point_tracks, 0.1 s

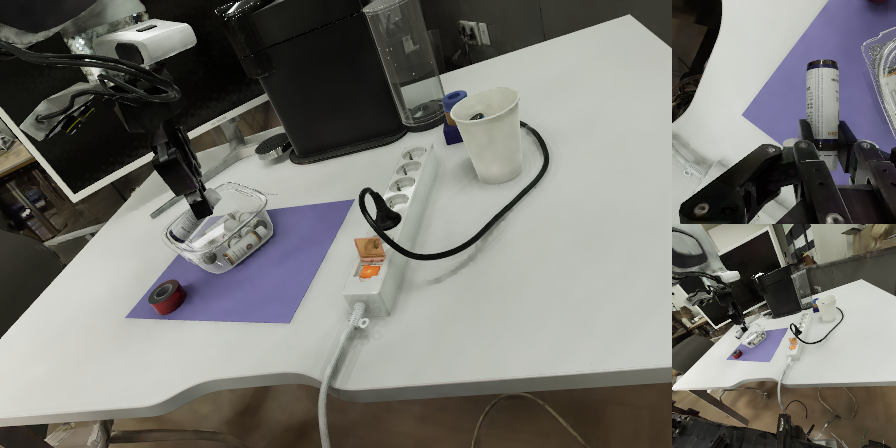R -168 -25 580, 32 83 46, -22 -41 89, 23. Camera 374, -38 -77 -52
0: (154.0, 113.9, 0.525)
1: (201.1, 210.2, 0.561)
2: (202.3, 197.7, 0.599)

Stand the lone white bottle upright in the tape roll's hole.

0: (115.4, 124.6, 0.530)
1: (177.9, 209.9, 0.576)
2: (180.7, 203.3, 0.594)
